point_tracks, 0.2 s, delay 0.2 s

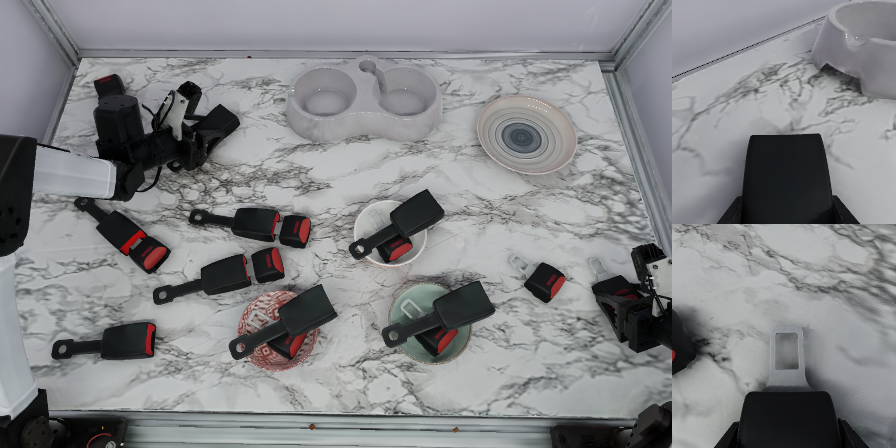R 444 113 720, -21 -30 93, 95 -28 12, 53. L -239 -182 871, 61 -44 67, 75 60 -29, 49. Camera 720, -1 -44 -90
0: (688.7, 336.2, 0.609)
1: (597.8, 302.6, 0.716)
2: (638.1, 288.8, 0.724)
10: (156.1, 149.0, 0.792)
11: (223.0, 138.3, 0.861)
12: (198.8, 118.9, 0.881)

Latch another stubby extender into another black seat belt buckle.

0: (689.7, 335.6, 0.607)
1: (609.8, 298.1, 0.716)
2: (627.5, 292.0, 0.720)
10: (154.7, 148.0, 0.787)
11: (214.1, 130.6, 0.863)
12: (204.9, 123.4, 0.870)
